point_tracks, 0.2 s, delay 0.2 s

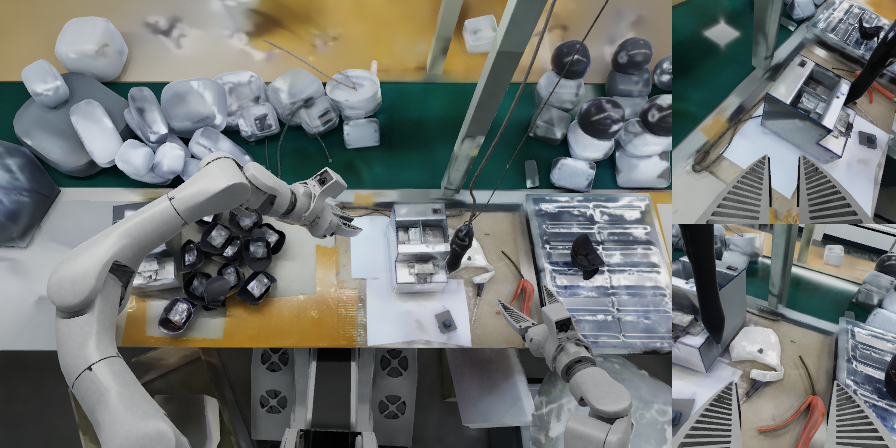R 432 170 1142, -11 -44 89, 95 -32 -4, 97. L 38 3 1146, 56 20 81, 50 69 -52, 29. Camera 1263, 0 -40 -92
0: (548.2, 330.2, 1.036)
1: (498.6, 305.1, 1.145)
2: (547.2, 289.5, 1.140)
10: (322.2, 214.4, 1.050)
11: (357.8, 232.8, 1.134)
12: (346.9, 218.1, 1.159)

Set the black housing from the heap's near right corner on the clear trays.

0: (520.2, 338.0, 1.031)
1: (473.2, 313.7, 1.143)
2: (521.0, 293.9, 1.133)
10: (322.2, 214.4, 1.050)
11: (358.1, 233.0, 1.133)
12: (346.7, 217.8, 1.160)
